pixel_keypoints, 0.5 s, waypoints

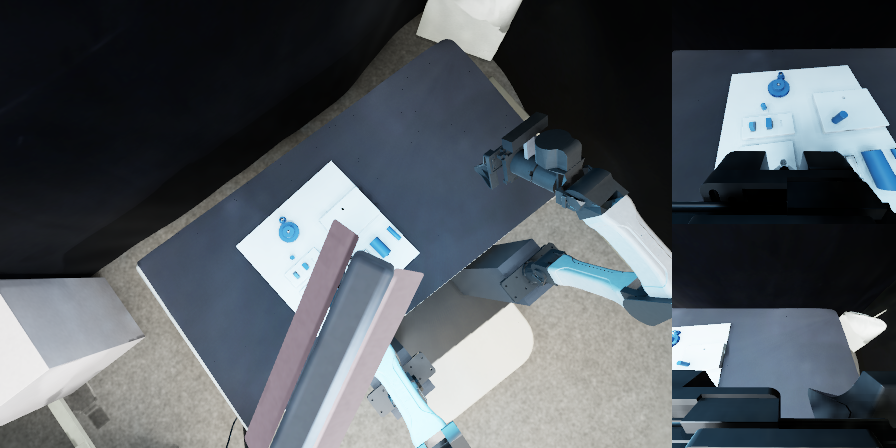R 372 -151 871, -44 -49 75, 80 -60 8, 74. L -7 170 998, -43 -48 77, 81 -59 8, 9. Camera 1075, 0 -13 -99

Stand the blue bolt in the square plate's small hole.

R696437500 L516635511499587507493594508
